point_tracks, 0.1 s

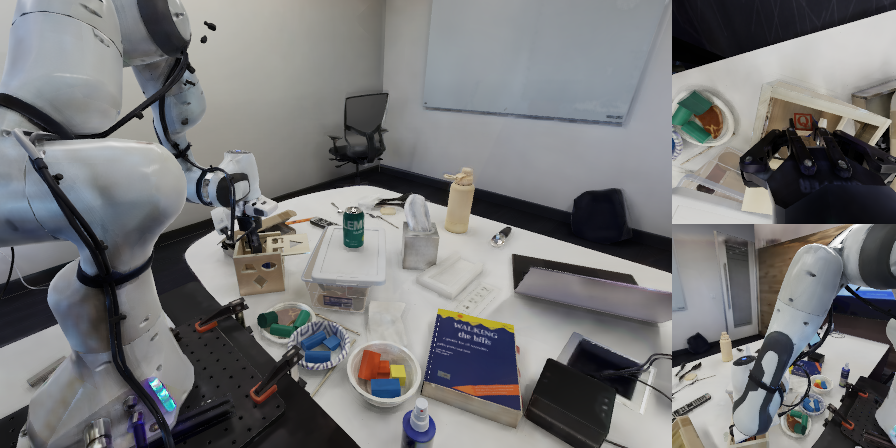R -254 111 1037, 2 89 45, -41 -40 82, 30. Camera 646, -2 -89 -45
0: (250.7, 225.2, 0.983)
1: (257.7, 262.7, 1.016)
2: (254.4, 255.0, 1.057)

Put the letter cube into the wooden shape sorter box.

0: (250.4, 224.6, 0.983)
1: (256.3, 259.8, 1.029)
2: (255.0, 256.7, 1.045)
